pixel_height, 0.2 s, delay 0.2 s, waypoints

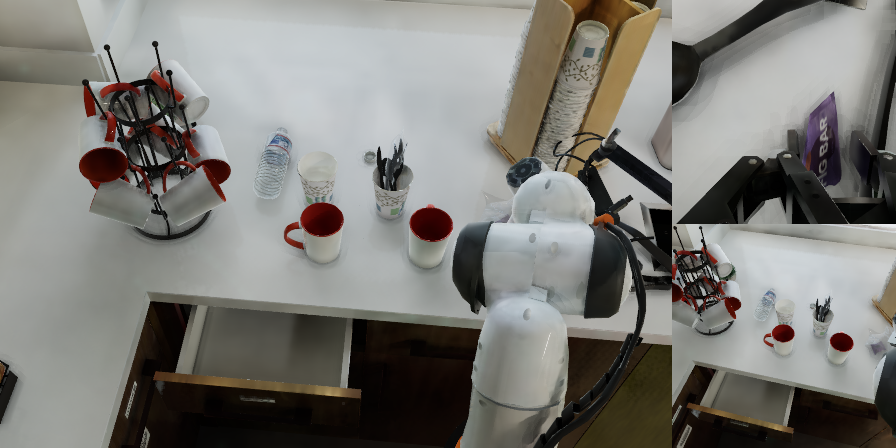R 533 1225 845, 57 82 5, 13 -2 -99, 43. Camera 1245, 0 80 60, 100 0 0

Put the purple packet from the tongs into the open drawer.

R586253012503500501501
